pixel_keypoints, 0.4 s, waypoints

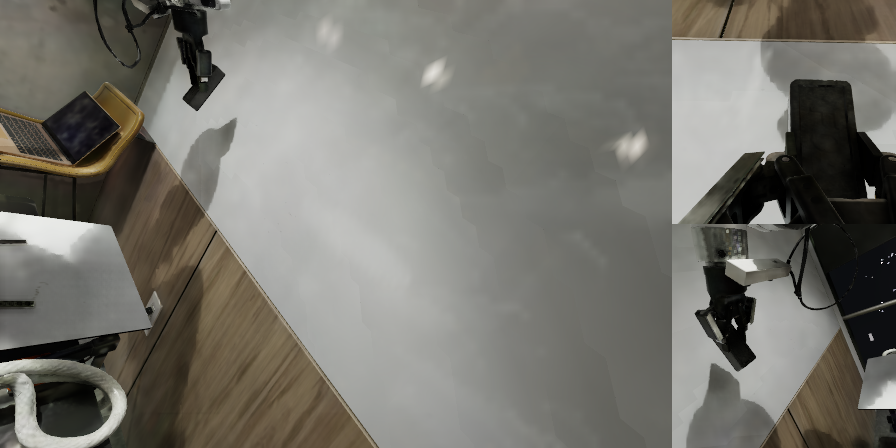R -366 -373 721, -18 75 64, -66 -57 49, 47. Camera 464, 54 -81 -22

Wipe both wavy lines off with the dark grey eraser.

R349241368338328347335321322
